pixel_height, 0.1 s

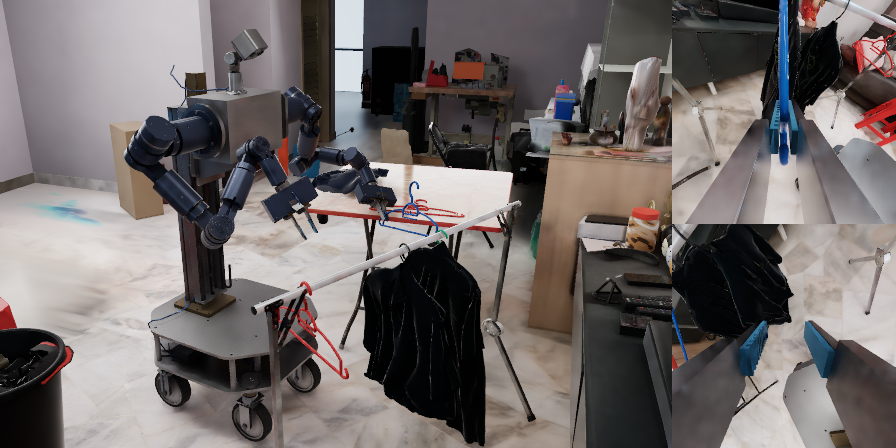R -83 656 1721, 49 86 -14, -81 38 -44, 34. L 191 764 2165, 26 48 -84, -87 -25 -42, 7. Base. Head 17 54. Camera 1073, 0 34 94, 100 0 0

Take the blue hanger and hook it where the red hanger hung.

R309233417500500500499 L395220300511489499493 B500500501 E500500
